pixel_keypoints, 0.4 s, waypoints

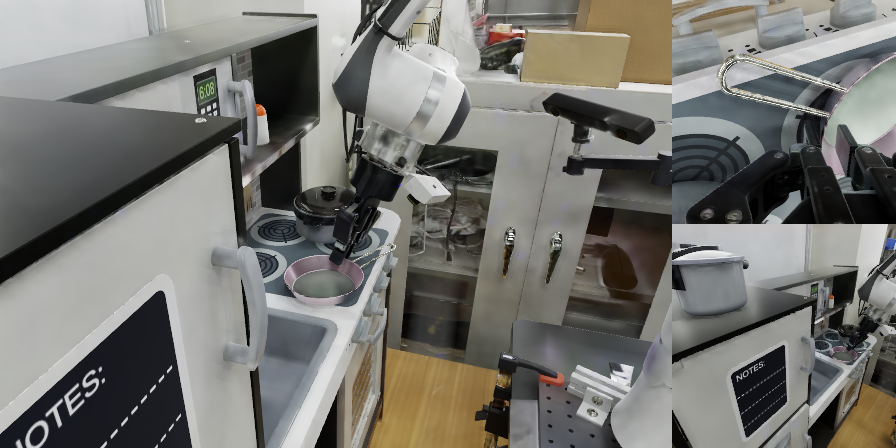R 8 51 852, -41 88 24, -40 6 -91, 19. Camera 464, 0 -89 -46

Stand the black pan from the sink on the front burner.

R541422485514521489504525483
